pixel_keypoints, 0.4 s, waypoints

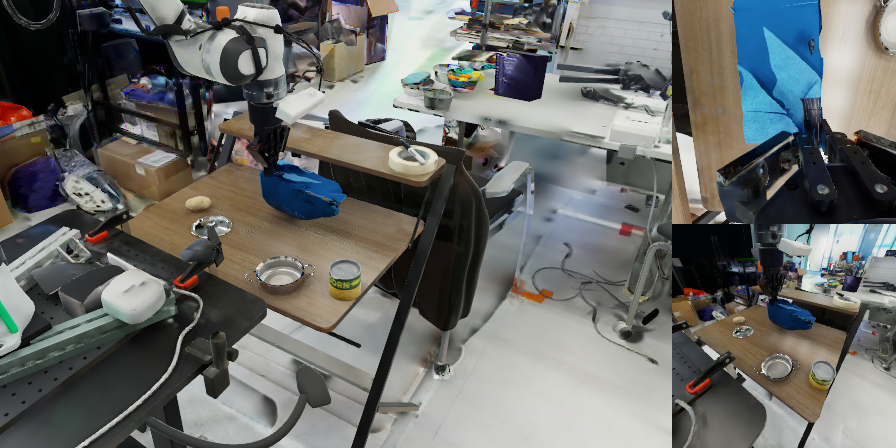R -145 -121 1193, 1 84 54, -45 49 -75, 8. Camera 705, 0 -84 -54

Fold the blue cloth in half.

R432344502439417499434423505
